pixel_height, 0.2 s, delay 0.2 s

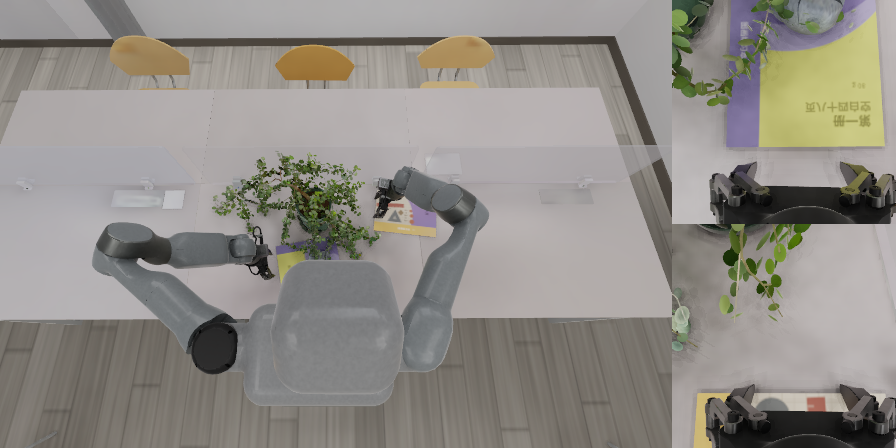R 165 1331 547, -28 96 3, 12 0 99, 89. L -264 1317 289, 21 98 5, 19 1 -98, 89. Camera 1338, 0 94 33, 100 0 0

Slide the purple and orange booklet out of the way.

R391212006500501499499 L273265021500500500500
